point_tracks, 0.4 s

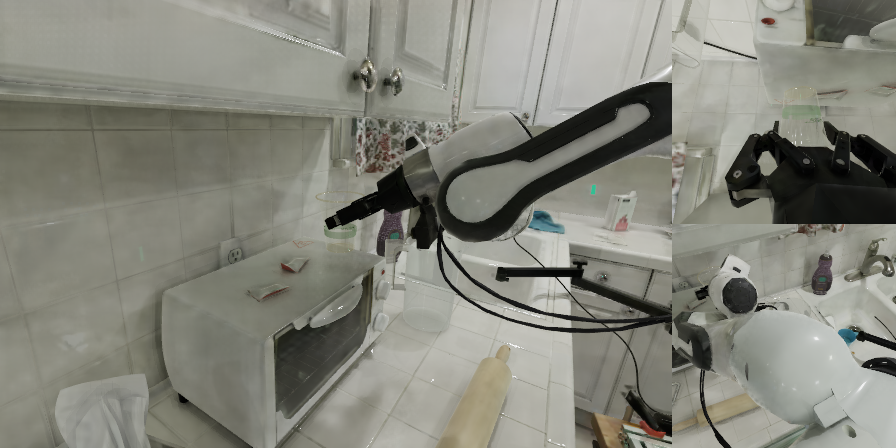R 6 -9 669, -76 35 55, -49 24 -84, 79. Camera 471, 4 -96 -29
0: (391.0, 195.2, 0.604)
1: (350.5, 213.9, 0.711)
2: (325.8, 225.4, 0.628)

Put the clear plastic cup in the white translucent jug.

0: (395.2, 195.7, 0.600)
1: (354.9, 215.1, 0.709)
2: (329.7, 226.3, 0.626)
